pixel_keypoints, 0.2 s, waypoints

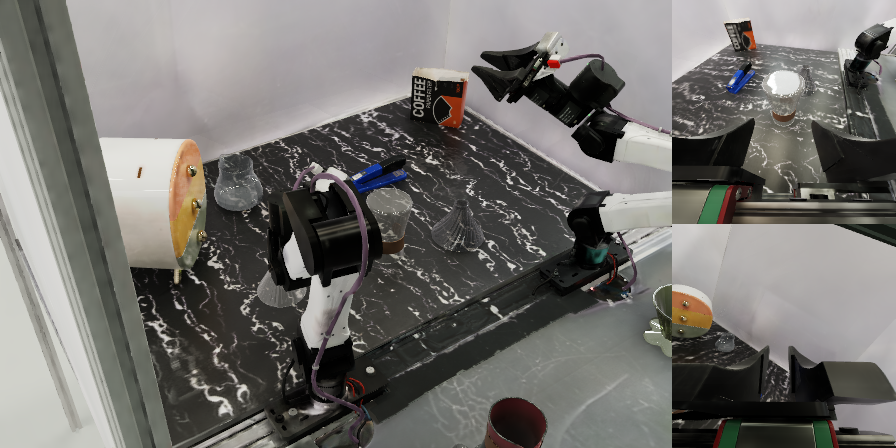R 272 -298 1290, -81 -58 1, 56 -78 26, 30. L 34 -1 1303, 67 -40 62, 74 41 -53, 88. Camera 938, 0 -79 -62

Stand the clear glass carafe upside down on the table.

done
